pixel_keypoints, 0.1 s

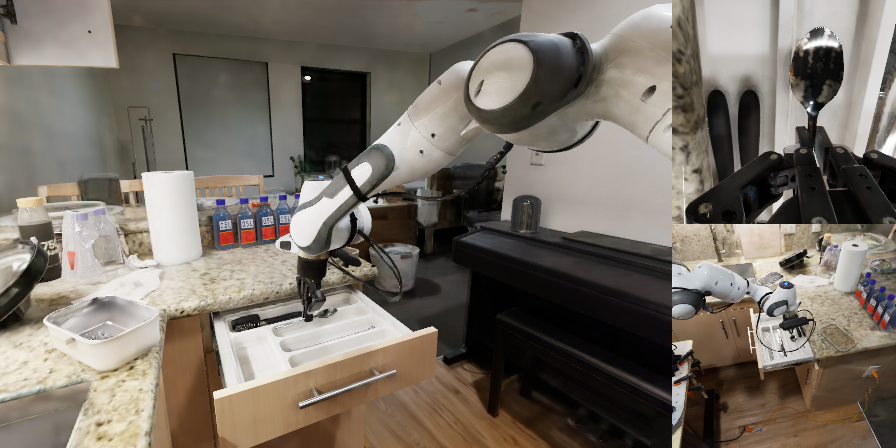R -70 230 818, -10 96 28, 45 29 -84, 6. Camera 344, -2 -97 -22

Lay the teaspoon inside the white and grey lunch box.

R461533424453602422455607427
